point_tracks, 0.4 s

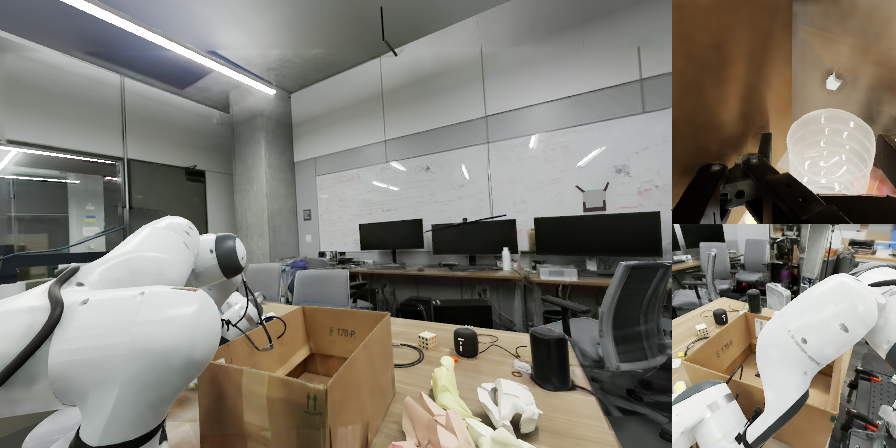R -186 542 1038, 61 78 9, -76 55 35, 73. Camera 538, -6 -100 3
0: (266.4, 344.3, 1.027)
1: (295.5, 363.3, 1.022)
2: (278.3, 372.4, 1.055)

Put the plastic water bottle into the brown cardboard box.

0: (266.3, 344.0, 1.026)
1: (291.7, 365.0, 1.028)
2: (281.8, 370.3, 1.047)
